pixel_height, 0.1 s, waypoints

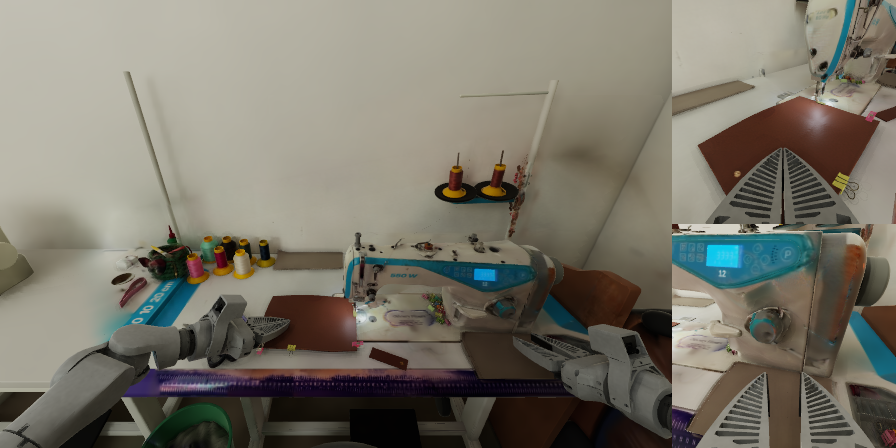R 441 521 434, -17 45 88, 98 -1 19, 40. L -137 563 525, 66 44 60, 67 1 -74, 0. Base. Camera 583, 0 45 89, 100 0 0

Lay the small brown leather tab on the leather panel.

R526341062500498500502 L284326015500500500500 B499500500
